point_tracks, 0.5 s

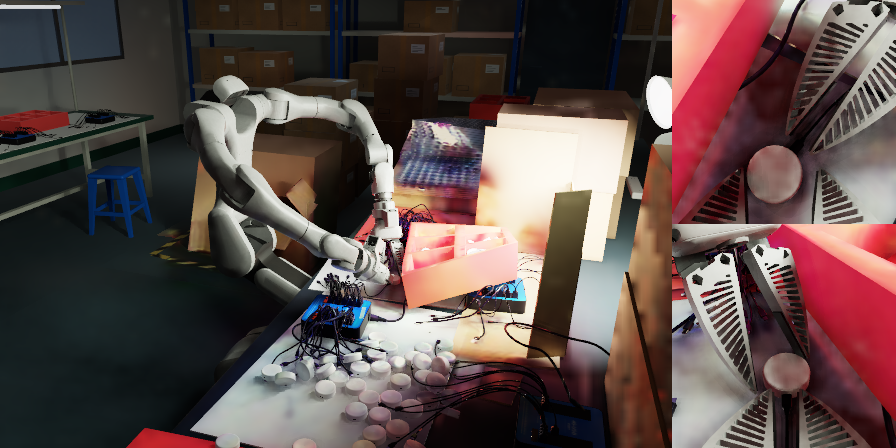R 162 181 1898, 40 30 87, 87 18 -46, 18. L 179 164 1947, 8 99 -10, -98 6 -18, 58. Camera 845, 0 -94 -34
0: (373.9, 271.7, 1.794)
1: (381.2, 278.9, 1.907)
2: (392.0, 281.6, 1.889)
10: (387.1, 237.6, 1.958)
11: (378.9, 274.8, 1.940)
12: (401.7, 273.0, 1.953)

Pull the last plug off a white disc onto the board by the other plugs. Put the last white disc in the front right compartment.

0: (374.6, 273.0, 1.799)
1: (381.9, 280.0, 1.912)
2: (393.0, 282.7, 1.894)
10: (387.6, 239.9, 1.959)
11: (379.3, 277.1, 1.940)
12: (402.6, 275.1, 1.954)
